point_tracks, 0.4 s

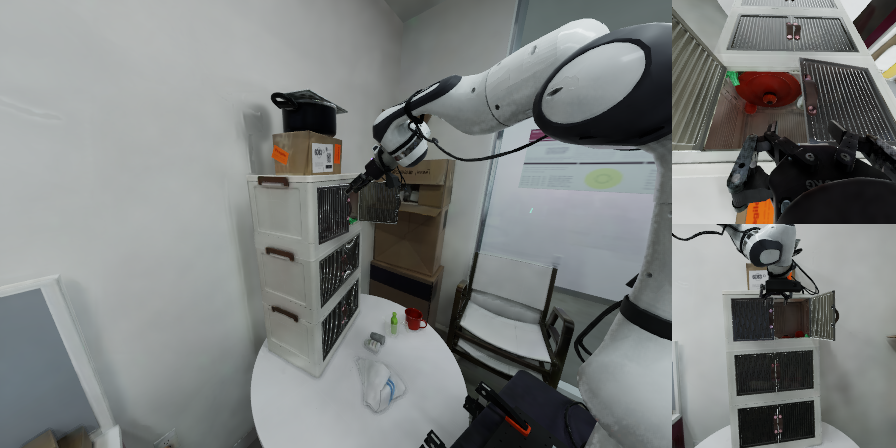R 57 -128 798, -66 56 51, -47 23 -85, 87. Camera 831, -2 -96 -26
0: (371.8, 172.5, 0.737)
1: (354.9, 191.6, 0.843)
2: (344.3, 194.0, 0.752)

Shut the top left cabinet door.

0: (366.8, 172.4, 0.756)
1: (351.6, 191.1, 0.864)
2: (340.2, 193.5, 0.775)
